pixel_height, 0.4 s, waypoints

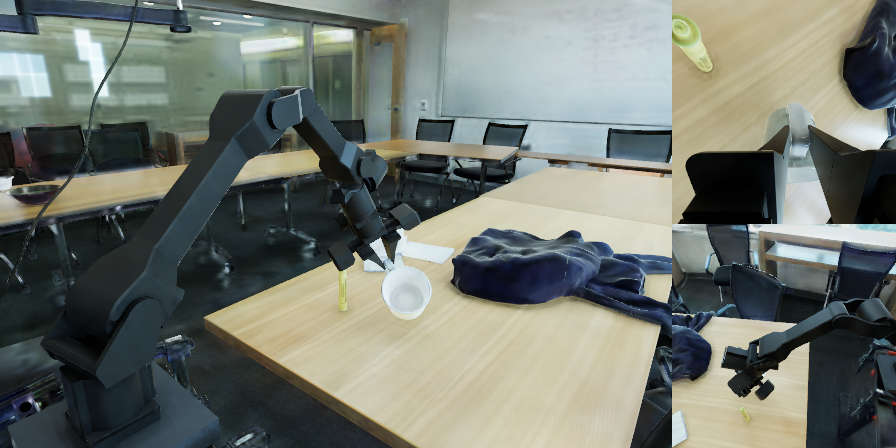R 102 332 799, 41 87 27, 86 -47 22, 13. Camera 472, 0 30 95, 100 0 0

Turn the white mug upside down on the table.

R405252149562528499487
